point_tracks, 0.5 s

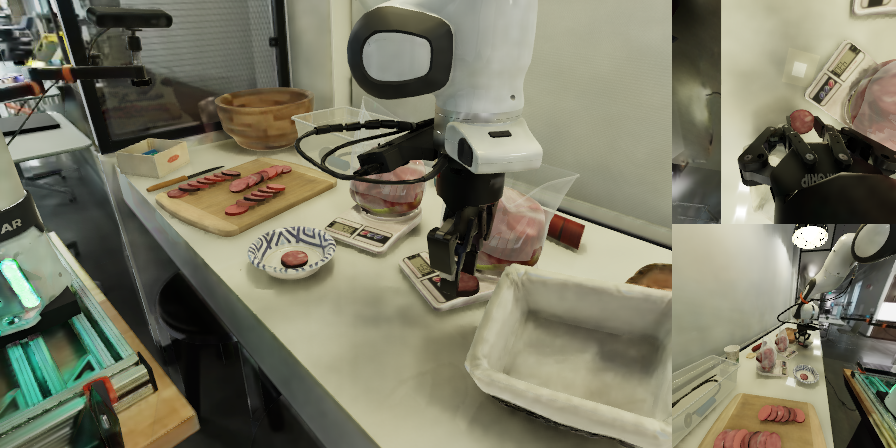R 156 67 552, 3 89 46, 64 -37 67, 46. Camera 416, -3 -88 -47
0: (468.9, 189.8, 0.497)
1: (446.3, 288.8, 0.530)
2: (469.8, 265.2, 0.574)

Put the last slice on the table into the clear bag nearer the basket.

0: (481.3, 159.9, 0.492)
1: (465.6, 254.8, 0.539)
2: (472.1, 245.8, 0.558)
